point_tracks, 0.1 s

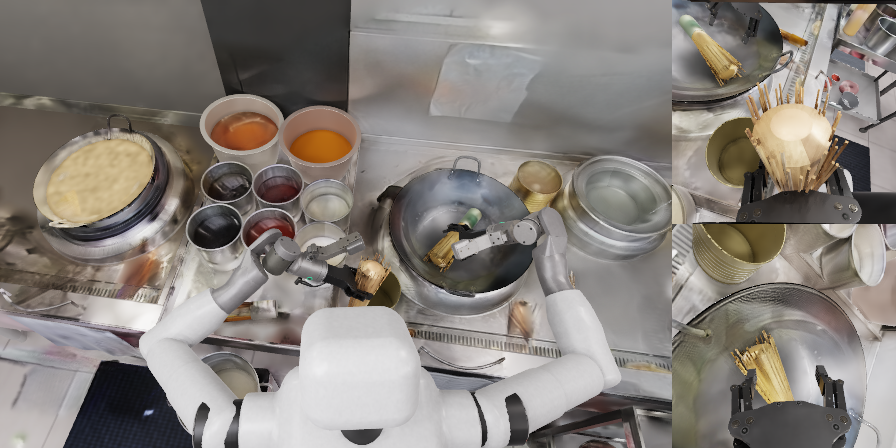R 336 56 1194, -53 17 83, -36 -93 -3, 71. L 75 161 1063, 79 34 51, 20 64 -74, 57. Camera 1293, 1 -54 -84
0: (486.1, 237.2, 1.094)
1: (457.2, 258.0, 1.195)
2: (446.2, 228.7, 1.193)
10: (327.8, 273.3, 1.001)
11: (368.8, 297.8, 1.034)
12: (361.2, 275.4, 1.091)

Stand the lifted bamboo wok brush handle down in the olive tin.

0: (486.6, 234.4, 1.102)
1: (463.1, 255.8, 1.208)
2: (447.9, 228.5, 1.205)
10: (327.5, 272.8, 1.002)
11: (366.3, 291.1, 1.050)
12: (362.7, 280.5, 1.077)
